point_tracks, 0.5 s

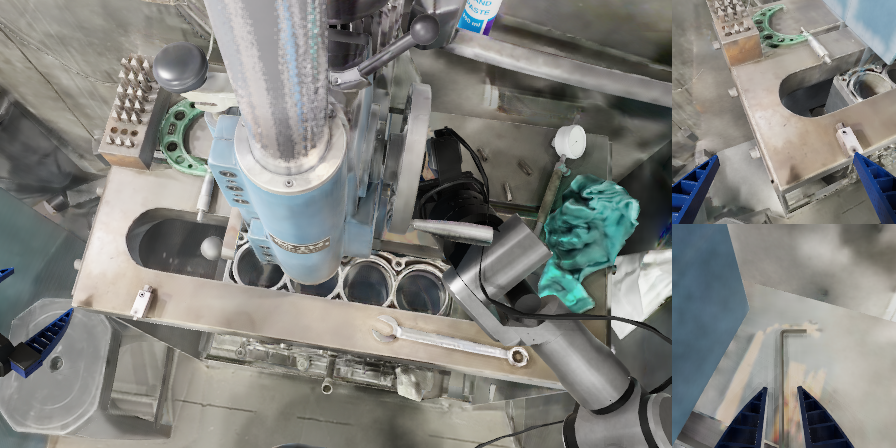R 142 -87 932, -16 -51 84, 98 -21 7, 22. L -405 99 771, 45 -48 76, 85 50 -18, 102. Camera 878, 0 -31 -95
0: (447.9, 206.4, 0.830)
1: (411.0, 173.1, 0.930)
2: (436.3, 167.8, 0.933)
10: (-50.4, 355.8, 0.681)
11: (69.4, 321.3, 0.760)
12: (1.1, 274.1, 0.782)

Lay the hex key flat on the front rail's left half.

0: (446.7, 206.9, 0.838)
1: (410.3, 173.8, 0.938)
2: (434.8, 168.7, 0.941)
